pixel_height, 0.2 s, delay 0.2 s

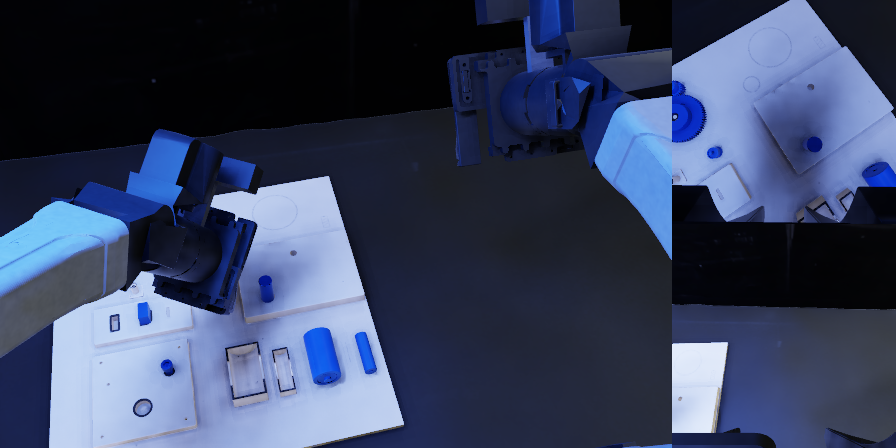R 167 497 496, -15 68 72, 98 1 20, 74. L -137 641 398, 19 86 46, 94 -2 -35, 34. Camera 725, 0 78 62, 100 0 0

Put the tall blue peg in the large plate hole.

R496149228500500500500 L252275090500508502499
